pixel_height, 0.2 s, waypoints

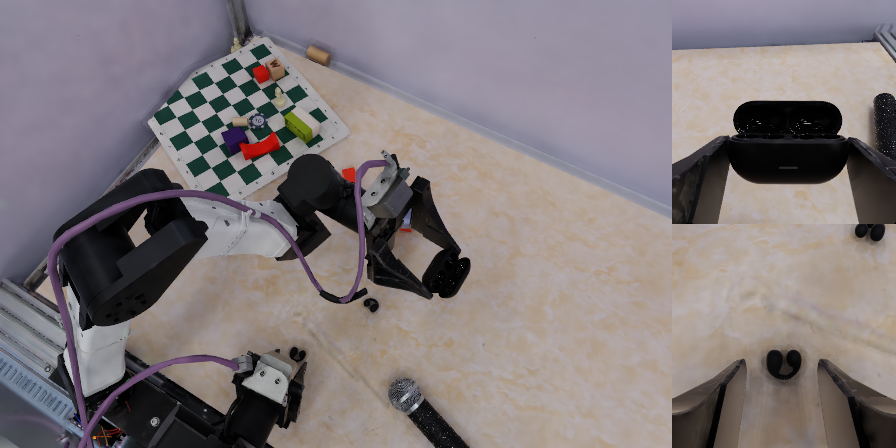R -69 700 71, 39 35 85, 91 -2 -41, 44. L 140 548 176, 82 -12 -56, -57 -2 -82, 69. Camera 753, 1 92 40, 100 -1 0

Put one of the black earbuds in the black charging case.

R293356034498499500499 L438267205500500500459
